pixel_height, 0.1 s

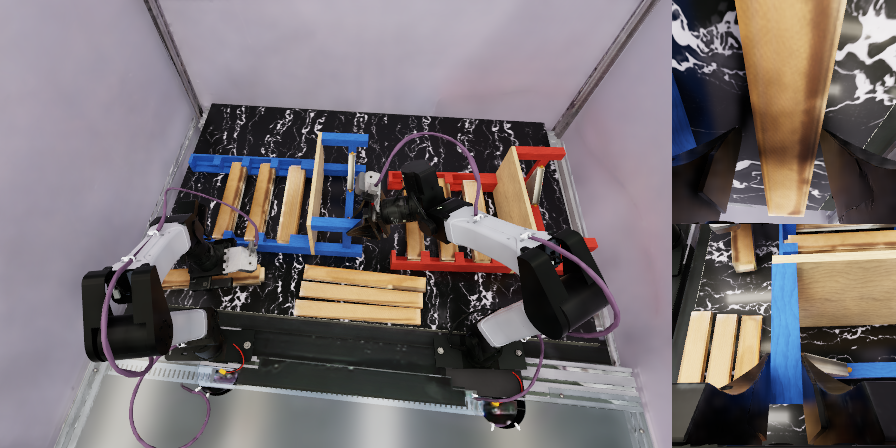R 28 754 438, -93 36 7, 8 1 100, 23. L -325 883 371, 17 98 4, 5 4 -100, 68. Camera 899, -1 86 51, 100 1 0

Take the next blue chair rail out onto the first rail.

R352226144500500500477 L208272044496495500501
